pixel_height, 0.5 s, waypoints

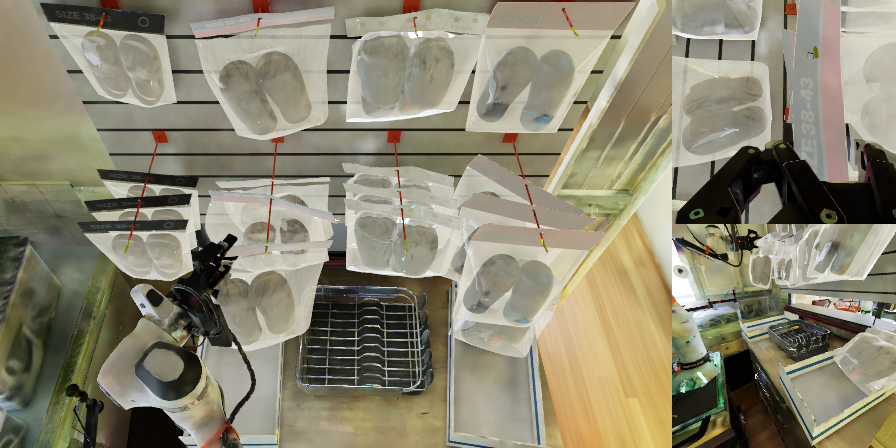R -205 841 564, 49 0 87, 0 100 -1, 41. Camera 1504, 0 80 59, 100 0 0

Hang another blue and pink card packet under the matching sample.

R235233662501493500460
